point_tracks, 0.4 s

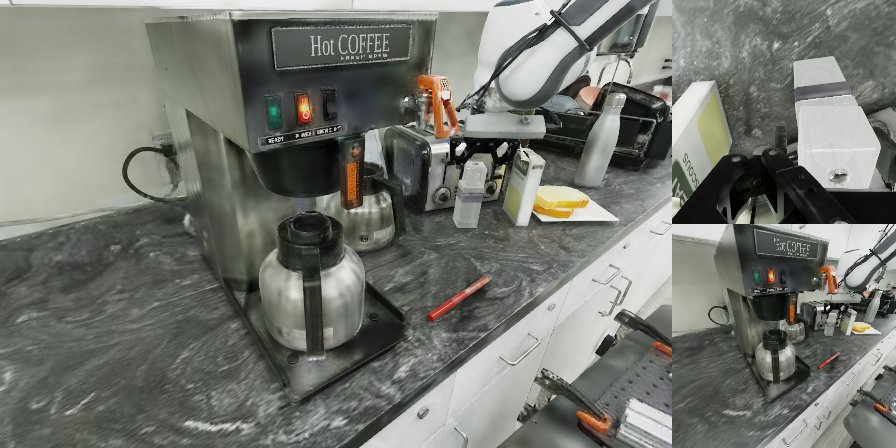R 319 -111 804, 7 75 66, -98 -6 17, 62. Camera 428, -2 -88 -48
0: (486.7, 126.7, 0.725)
1: (494.4, 176.2, 0.798)
2: (456.9, 174.9, 0.811)

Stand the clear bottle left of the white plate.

0: (484.8, 127.7, 0.734)
1: (479.2, 175.8, 0.813)
2: (467.0, 175.2, 0.817)
